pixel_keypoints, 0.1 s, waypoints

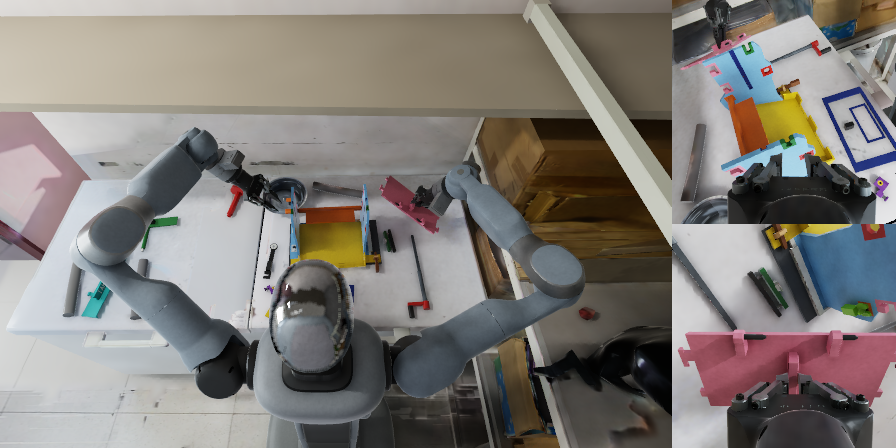R 279 -73 1263, -27 15 95, -80 -58 -13, 12. L -186 -59 1109, 60 49 64, -32 87 -37, 28. Camera 1177, -1 -56 -83

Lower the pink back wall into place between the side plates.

R594464471578478473573472474 L423445481447489481454466484
